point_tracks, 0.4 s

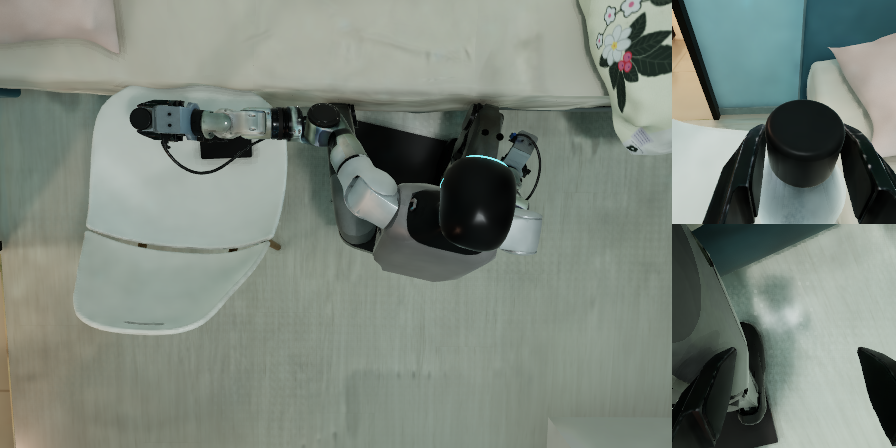R 446 -180 1616, 21 -51 83, 90 43 4, 78. L -379 -205 1205, -99 -8 14, 6 -99 -14, 43. Camera 1898, -1 14 -99
0: (507.2, 175.9, 1.516)
1: (489.4, 147.3, 1.614)
2: (522.8, 163.4, 1.618)
10: (200.7, 122.5, 1.188)
11: (142.3, 102.7, 1.201)
12: (141.8, 135.2, 1.209)

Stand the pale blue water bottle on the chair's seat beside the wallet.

0: (507.3, 175.8, 1.516)
1: (489.5, 147.3, 1.614)
2: (522.8, 163.4, 1.618)
10: (202.3, 122.0, 1.196)
11: (144.3, 114.0, 1.213)
12: (144.2, 124.2, 1.216)
